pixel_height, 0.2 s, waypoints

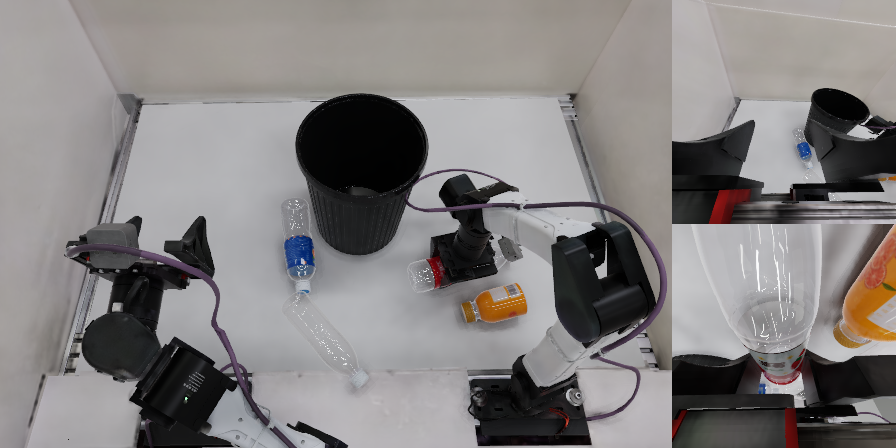R 209 917 406, 1 100 -3, 23 -3 -97, 53. L -233 552 318, 4 -14 99, 99 -11 -5, 89. Camera 944, -1 87 50, 100 1 0

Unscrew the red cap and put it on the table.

R445272078512483494459 L169222369481526479500
